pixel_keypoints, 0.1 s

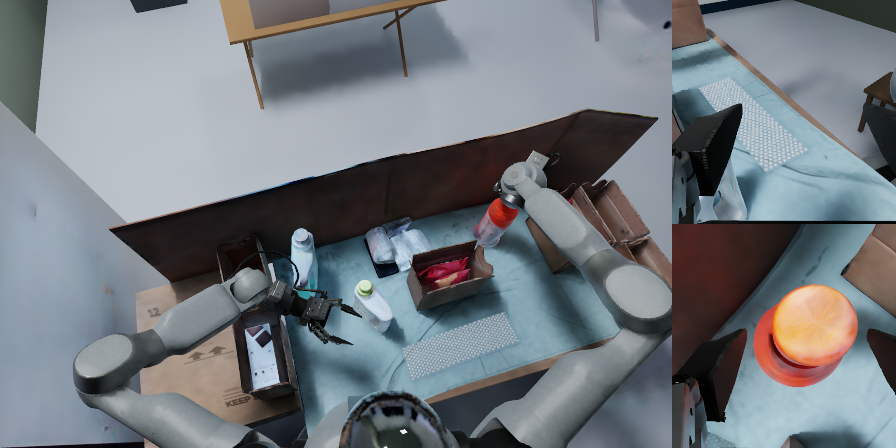R 535 -81 1201, 33 6 94, 79 52 -31, 74. L 49 274 1028, 92 39 7, -33 84 -43, 74. Camera 1307, -2 -47 -88

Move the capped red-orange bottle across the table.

R681451497659447498692469500 L477631500513686498524630501
